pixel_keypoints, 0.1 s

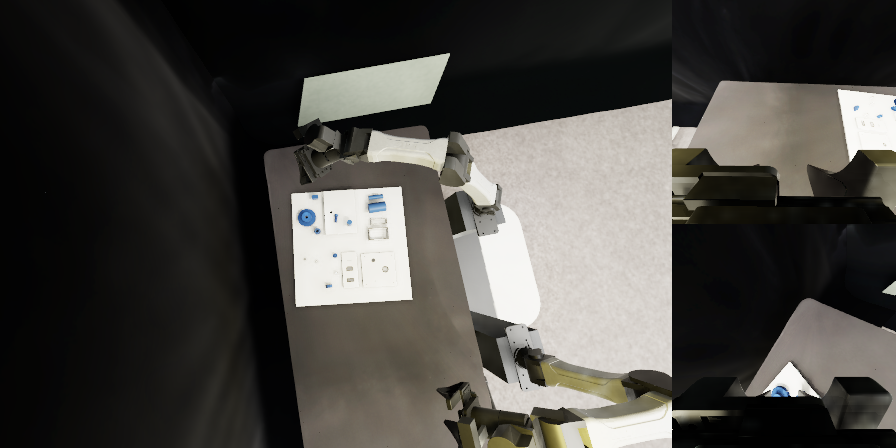R -89 -139 975, -68 15 72, 56 -52 64, 41. L 270 450 769, -72 23 65, -19 -97 14, 73. Camera 1058, -1 -16 -99

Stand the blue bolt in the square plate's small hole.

R503425455473449464485443460 L659782500604742500613800500
